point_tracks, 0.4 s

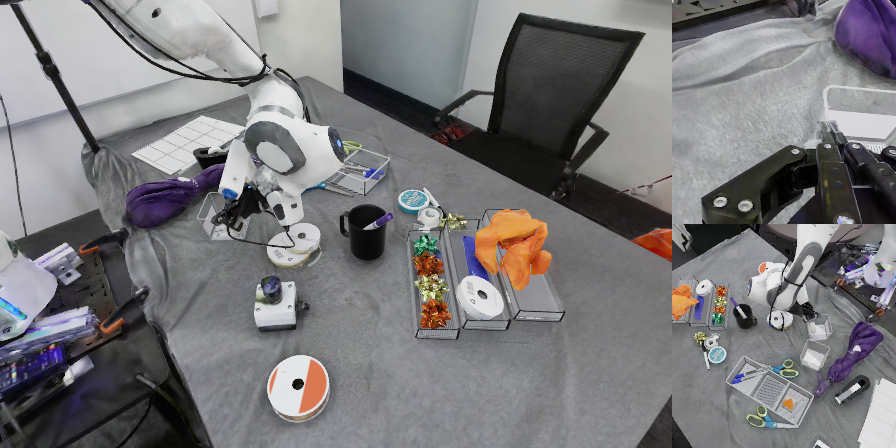R -266 -10 834, -78 39 48, 1 -77 64, 3. Camera 621, -5 -73 -68
0: (254.1, 197.1, 0.776)
1: (216.9, 223.6, 0.827)
2: (219.1, 215.9, 0.841)

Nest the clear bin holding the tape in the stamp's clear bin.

0: (244.0, 170.3, 0.727)
1: (205.1, 199.9, 0.778)
2: (207.4, 193.1, 0.791)
